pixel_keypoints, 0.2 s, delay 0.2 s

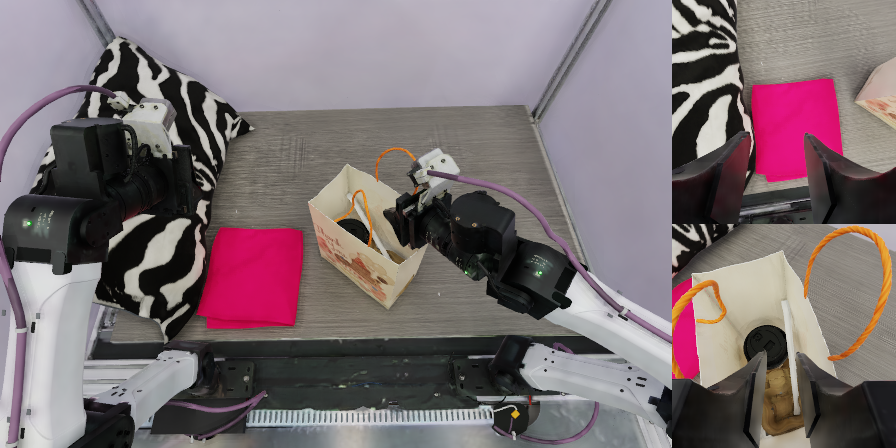R 103 -27 651, -53 -54 65, 83 -50 27, 25. L -248 -59 617, 13 -38 92, 99 10 -9, 44. Camera 856, -3 -50 -87

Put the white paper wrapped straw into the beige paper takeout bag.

R637567434569515451593492453 L305485500368449500330444500
